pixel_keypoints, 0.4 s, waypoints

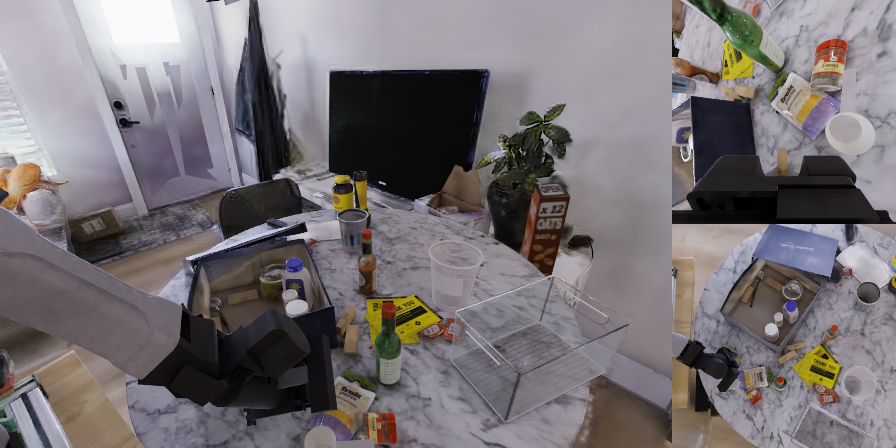R -99 285 545, 37 47 80, 14 82 -55, 12. Camera 554, -6 -89 -45

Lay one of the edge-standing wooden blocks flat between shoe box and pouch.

R372788467422752483423772504
